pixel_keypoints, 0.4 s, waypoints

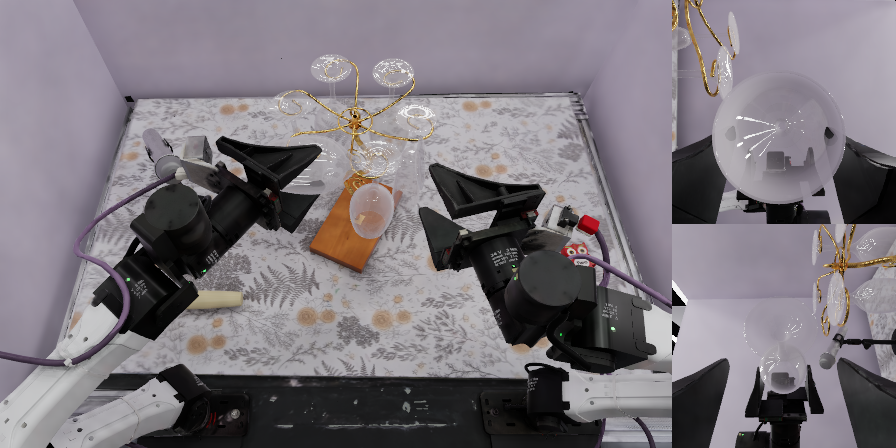R 127 -37 624, -24 -83 50, 1 52 86, 89. L -34 -71 648, 61 -69 39, -4 -51 -86, 75. Camera 934, -3 -52 -86

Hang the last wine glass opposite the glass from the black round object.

R622543515592378507578458512 L412515500471388510477446492
